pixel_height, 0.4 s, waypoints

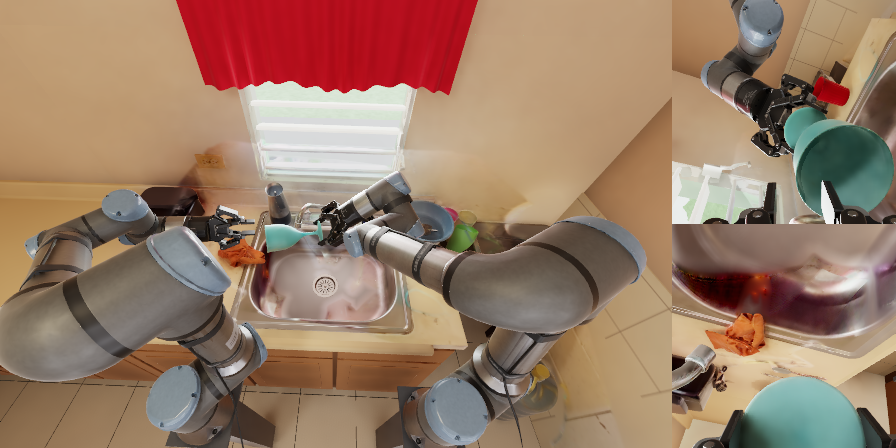R -54 677 563, -77 63 -8, 22 15 -96, 78. L -249 607 528, 96 18 21, -10 93 -35, 34. Camera 911, 1 74 67, 100 -1 0

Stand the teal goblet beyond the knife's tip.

R318234235500500500460 L268227296500500500466
